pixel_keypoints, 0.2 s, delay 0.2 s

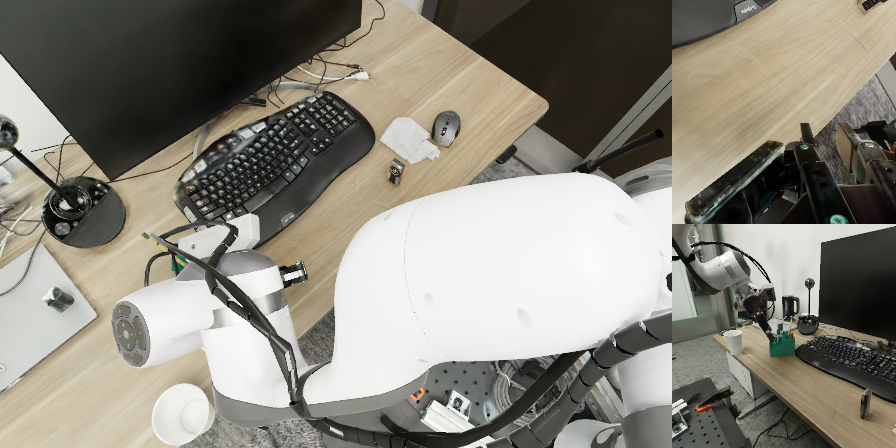R -73 84 747, 39 -8 92, 87 -28 -40, 25. Camera 857, 1 -45 -89

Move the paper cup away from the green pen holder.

R360668379390674394408649418
